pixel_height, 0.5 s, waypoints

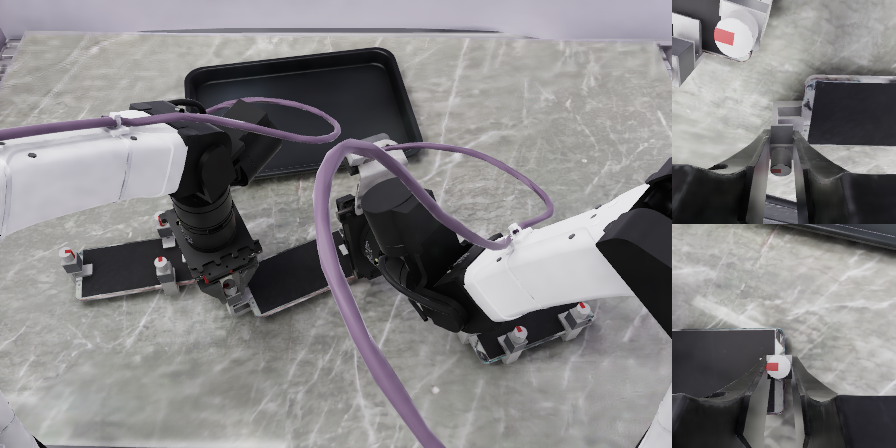R 24 665 441, -40 50 77, 90 3 44, 18. L -128 660 365, -8 99 14, 88 1 47, 18. Camera 711, 0 82 57, 100 0 0

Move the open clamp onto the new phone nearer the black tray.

R355238045502501497482 L211292054500501501482
